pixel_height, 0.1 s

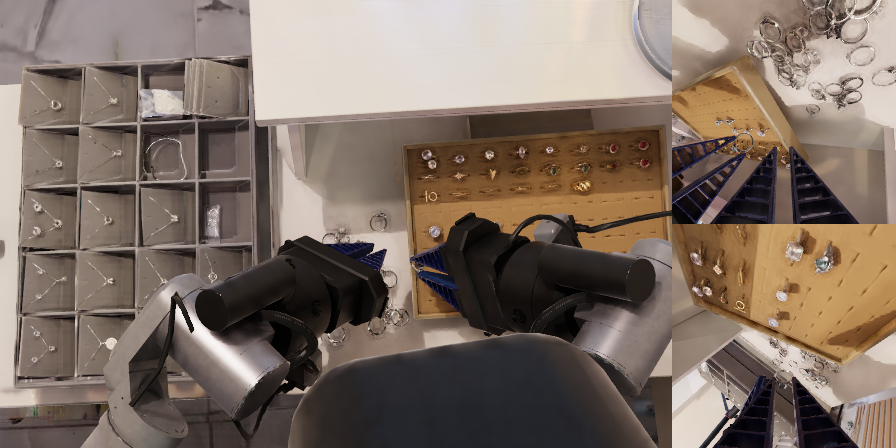R 93 1015 187, -51 80 33, 33 53 -78, 18. L 41 1022 202, 51 77 38, -82 31 47, 14. Camera 1113, 0 97 22, 100 0 0

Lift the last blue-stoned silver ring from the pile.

R436261101503493482493 L376243079503513515499
